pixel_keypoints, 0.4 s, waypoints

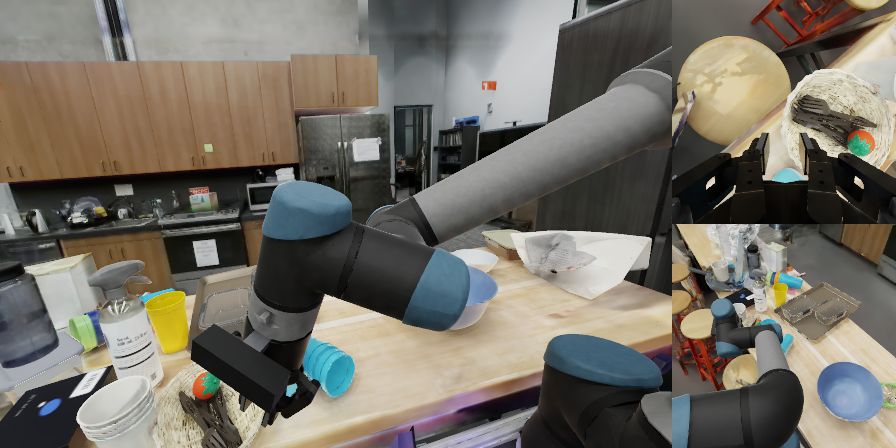R -102 239 355, -27 89 37, -89 -38 26, 28. Camera 435, -7 -97 -25

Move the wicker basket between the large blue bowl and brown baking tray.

R428738593428836582400804583
